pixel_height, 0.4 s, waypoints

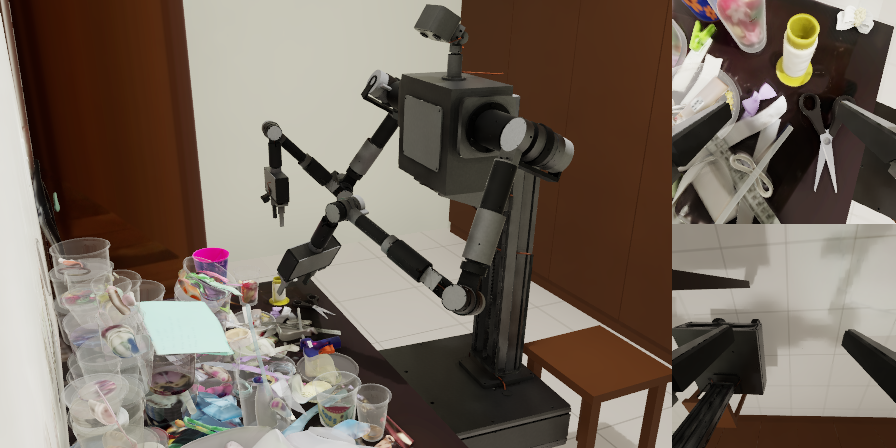R -193 773 2168, 2 100 0, -33 0 94, 82. L -113 782 1662, -38 84 39, 71 0 70, 82. Camera 864, 0 34 94, 100 0 0

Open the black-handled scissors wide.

R278218091 L302284068504514503500
